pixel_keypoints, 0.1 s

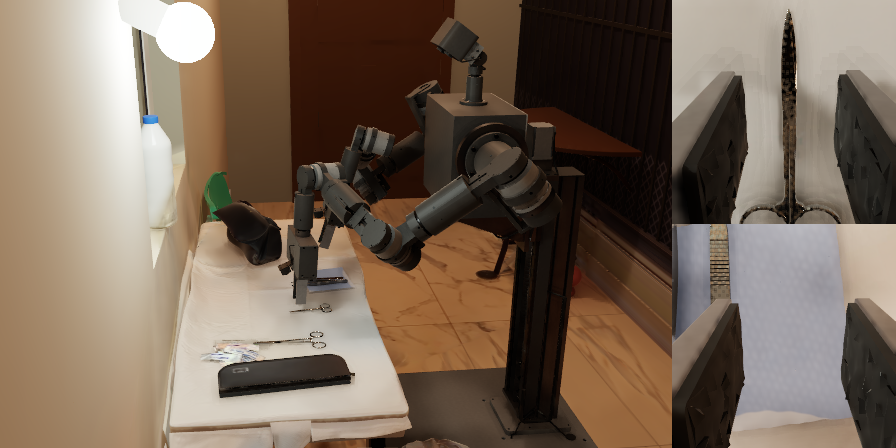R -31 46 2011, -29 91 30, -10 -34 93, 26. L -89 177 1824, -6 95 31, -24 -32 92, 24. Camera 833, 0 -94 -34

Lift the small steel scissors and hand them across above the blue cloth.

R502466499489530501489523497 L463553502462613505466627502
